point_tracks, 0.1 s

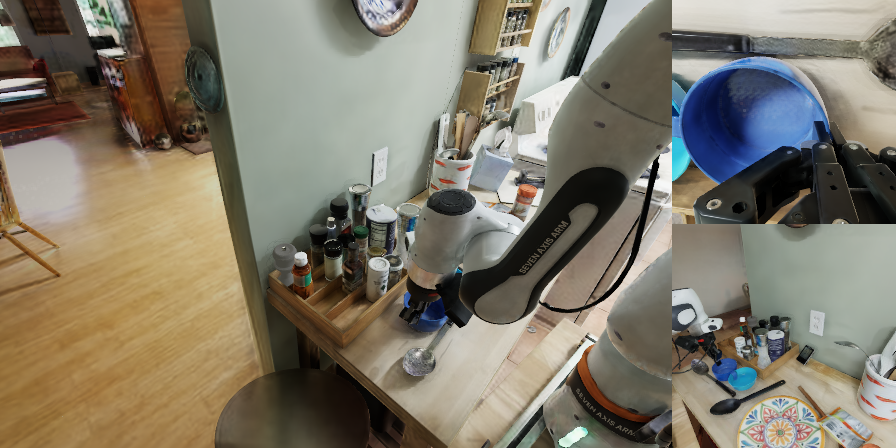R 179 210 747, 1 72 70, -66 53 -54, 4. Camera 644, 0 -82 -57
0: (425.1, 286.0, 0.664)
1: (418.5, 313.7, 0.754)
2: (412.7, 321.1, 0.741)

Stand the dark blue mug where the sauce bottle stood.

0: (429.5, 265.8, 0.627)
1: (421.7, 298.2, 0.716)
2: (416.8, 304.4, 0.705)
